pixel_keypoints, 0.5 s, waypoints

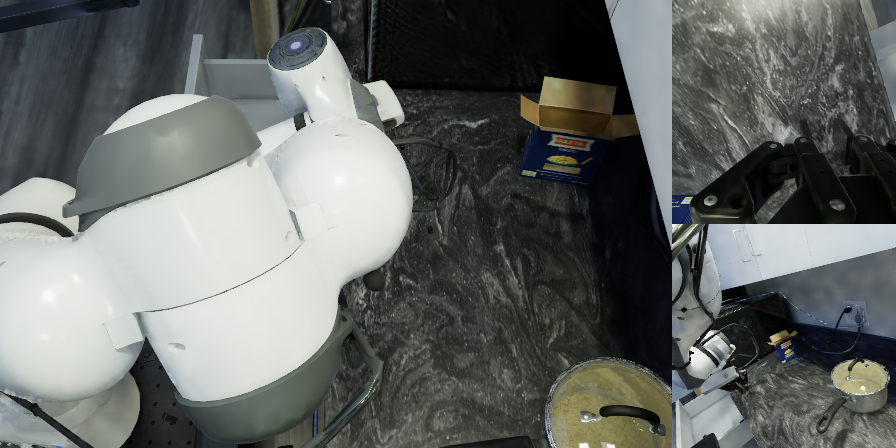R 45 -39 1112, 26 45 85, -87 -27 41, 24. Camera 981, 0 -54 -84

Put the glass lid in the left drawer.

R626486378667562374645524388
